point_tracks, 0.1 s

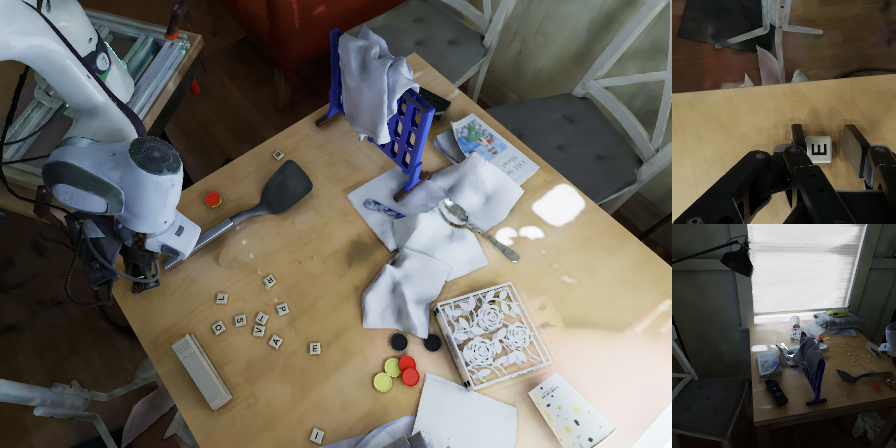R -388 107 849, -40 59 70, -53 -77 35, 35. Camera 820, 0 -45 -89
0: (140.2, 244.9, 0.765)
1: (139.7, 291.6, 0.839)
2: (129.2, 268.0, 0.859)

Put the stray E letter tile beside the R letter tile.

0: (140.6, 245.4, 0.767)
1: (140.9, 293.0, 0.839)
2: (130.7, 269.7, 0.860)
